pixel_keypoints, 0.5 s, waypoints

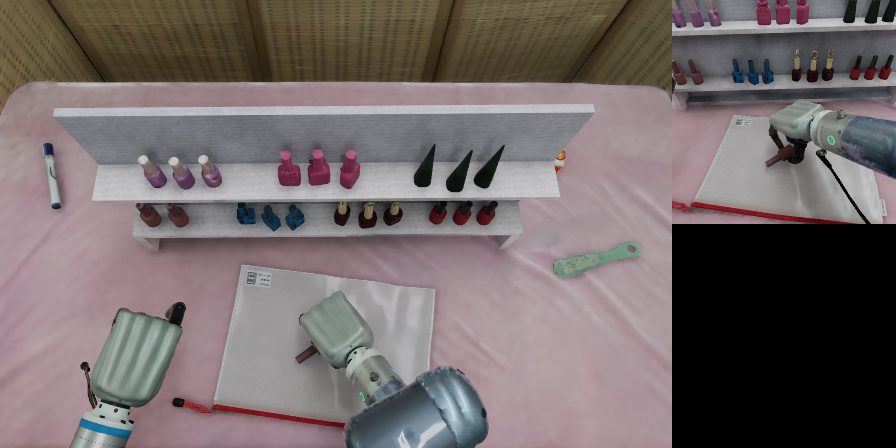R -22 197 819, -41 57 71, -56 -77 29, 25, tips -28 95 113, -47 121 134, -43 80 86, -55 81 70, -70 83 57. L -244 145 700, 5 -8 100, 45 -89 -9, 27, tips 5 93 118, 22 121 139, 25 80 89, 38 82 73, 54 83 61. Camera 857, 0 -36 -93

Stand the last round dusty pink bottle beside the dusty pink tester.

R526604445475666426469648417r500500500 L297744451352634433326664453i500500500
